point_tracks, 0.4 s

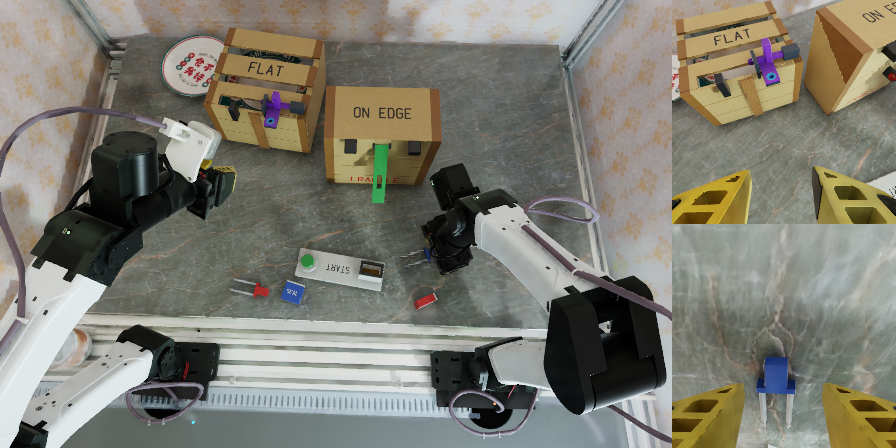R 206 55 835, -5 31 95, 33 91 -27, 48. L -193 -93 661, 39 -46 80, 88 46 -16, 37. Camera 844, -1 -32 -95
0: (456.2, 234.5, 0.721)
1: (430.5, 235.9, 0.845)
2: (443.5, 266.5, 0.826)
10: (162.2, 196.6, 0.565)
11: (230.9, 174.2, 0.656)
12: (201.7, 158.9, 0.665)

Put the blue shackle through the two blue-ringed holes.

0: (451.3, 234.0, 0.740)
1: (427.7, 236.3, 0.864)
2: (439.8, 266.0, 0.844)
10: (162.2, 196.5, 0.564)
11: (230.6, 174.0, 0.656)
12: (202.0, 158.9, 0.665)
